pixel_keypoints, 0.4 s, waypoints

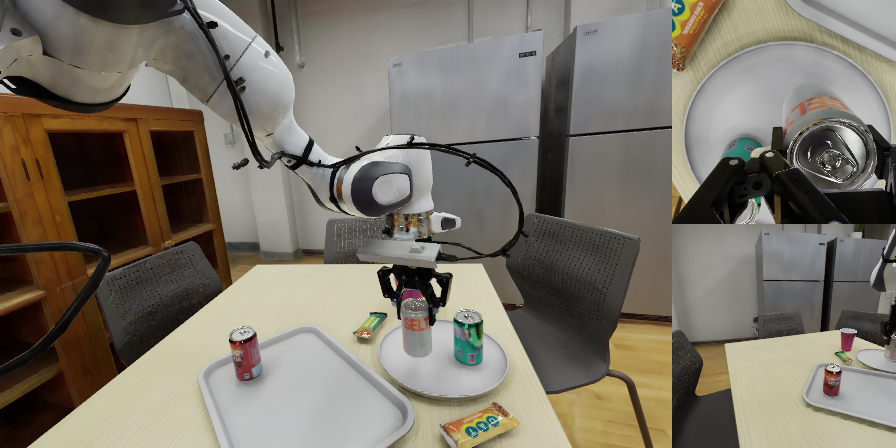R 157 182 642, 11 97 23, -84 -3 53, 59. Camera 474, -10 -97 -23

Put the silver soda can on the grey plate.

R586578526601665539576657513
